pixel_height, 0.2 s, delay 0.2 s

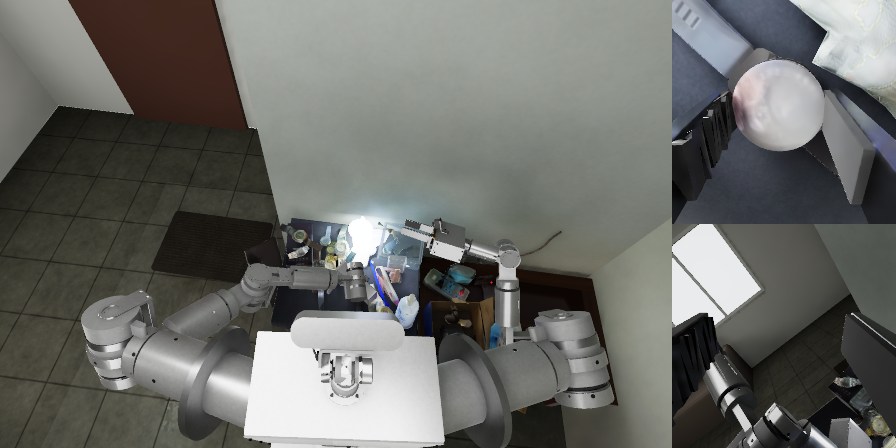R 215 999 592, -93 2 36, 31 58 76, 60. L 89 1455 562, 9 99 9, 68 0 -73, 43. Camera 1486, 0 86 52, 100 0 0

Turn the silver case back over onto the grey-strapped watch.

R408227487500500500501 L358293027500500500496
